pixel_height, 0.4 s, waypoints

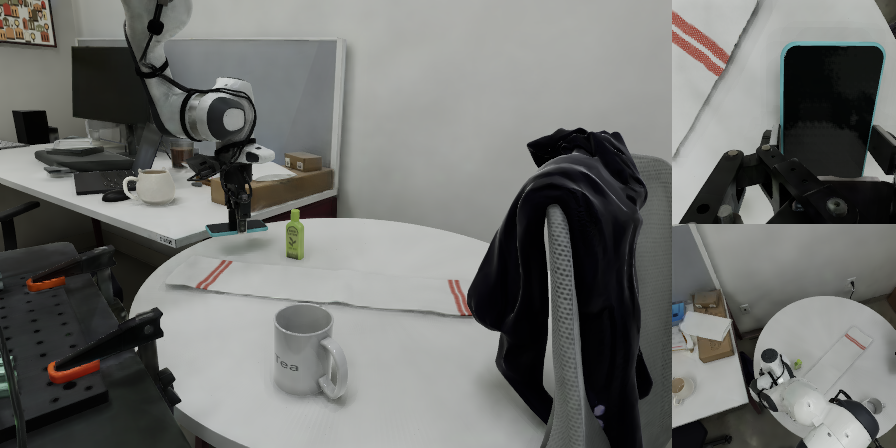R -223 353 981, 0 100 0, -48 0 88, 71. Camera 404, 2 32 95, 100 -5 0

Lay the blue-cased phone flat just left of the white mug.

R233245068501488500460
